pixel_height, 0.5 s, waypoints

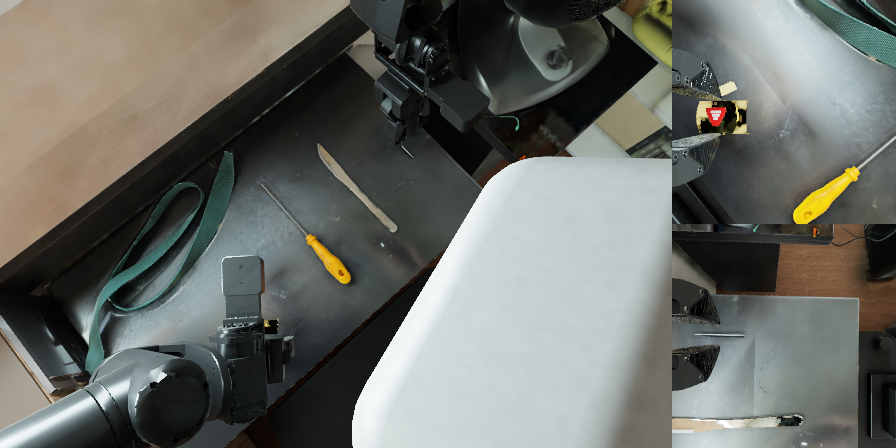R 118 823 360, 11 99 -13, -75 0 -66, 18. L -107 823 21, -1 98 17, 100 0 4, 33. Camera 877, 0 97 24, 100 0 0

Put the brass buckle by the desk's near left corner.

R406136054500500500501 L227371050500500500492
